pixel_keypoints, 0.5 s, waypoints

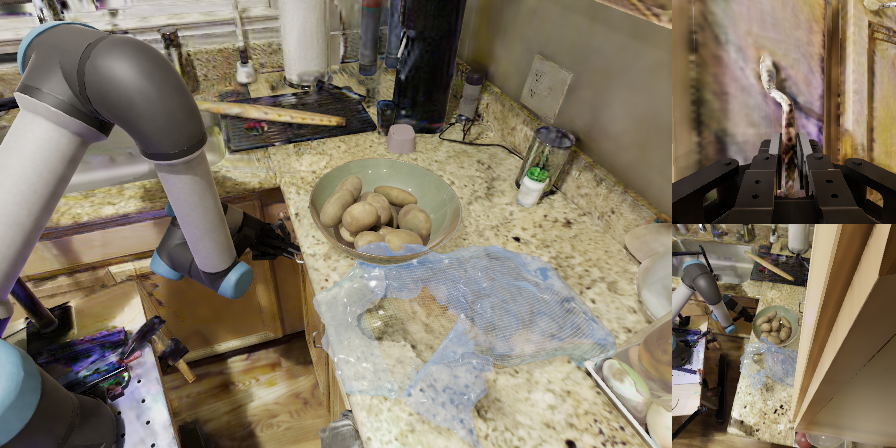R -109 67 967, 77 41 48, -61 68 41, 10. Camera 606, 0 -71 -70

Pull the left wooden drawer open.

R403509483446541494440548488
